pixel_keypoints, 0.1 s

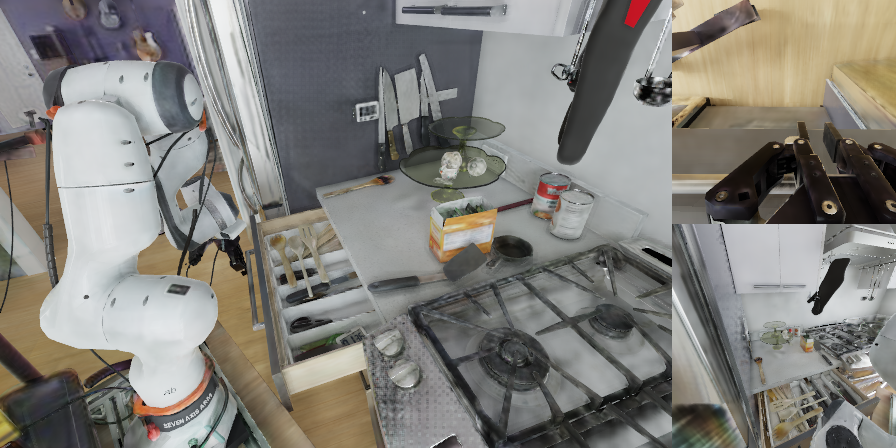R -303 150 1089, 25 77 59, -28 -52 80, 20. Camera 590, -10 -82 -57

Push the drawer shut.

R402525507420567511420559504
